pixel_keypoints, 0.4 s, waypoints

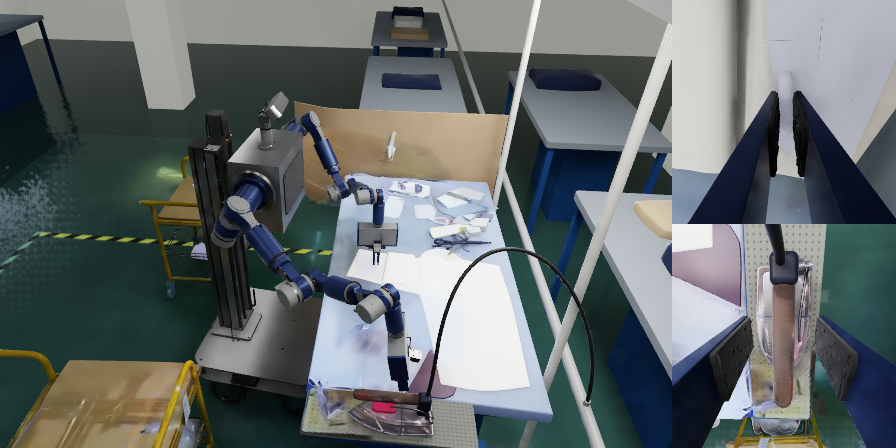R 180 414 1355, 18 82 54, -10 56 -82, 47. L 159 147 2020, 0 82 57, -100 -1 2, 8. Base. Head 6 52. Camera 1284, 0 -83 -56

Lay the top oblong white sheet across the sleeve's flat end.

R562684500567717498567744502 L542520502535556503546556502 B500500500 E499500
